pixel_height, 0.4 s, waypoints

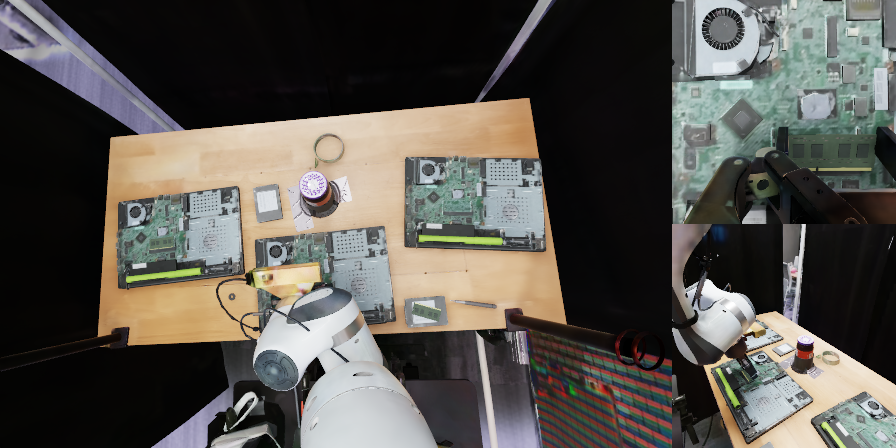R -133 814 -10, -2 94 35, 100 -1 8, 66. Camera 861, -8 98 17, 100 8 0

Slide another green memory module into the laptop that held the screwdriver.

R304279048502499501483
